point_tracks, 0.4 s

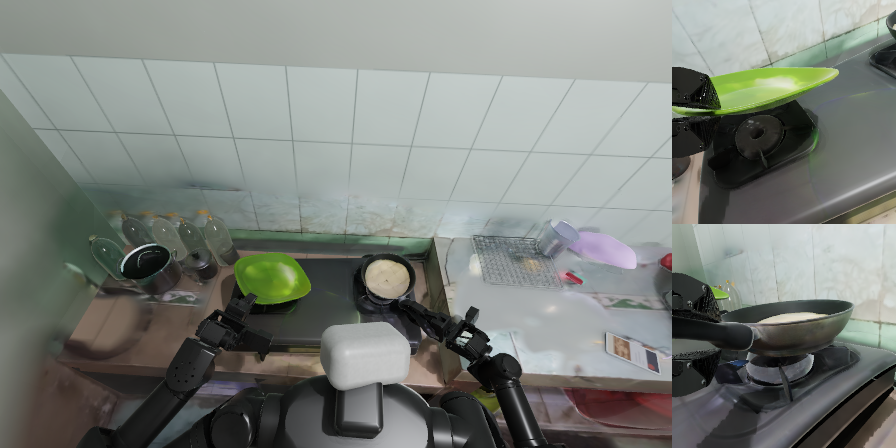R 250 301 1120, -68 -28 67, 16 84 51, 26. L -270 247 1019, 11 -10 99, -43 89 14, 4. Camera 1310, 3 -64 -76
0: (435.6, 324.3, 1.039)
1: (405.3, 303.2, 1.108)
2: (405.9, 312.2, 1.131)
10: (238.0, 313.4, 0.900)
11: (252.2, 302.6, 1.021)
12: (255.0, 296.3, 1.017)

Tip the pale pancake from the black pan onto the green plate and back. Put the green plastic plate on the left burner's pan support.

0: (433.9, 317.2, 1.032)
1: (404.7, 297.1, 1.108)
2: (404.9, 300.9, 1.119)
10: (245.5, 307.2, 0.901)
11: (259.7, 298.5, 1.021)
12: (262.5, 293.3, 1.019)
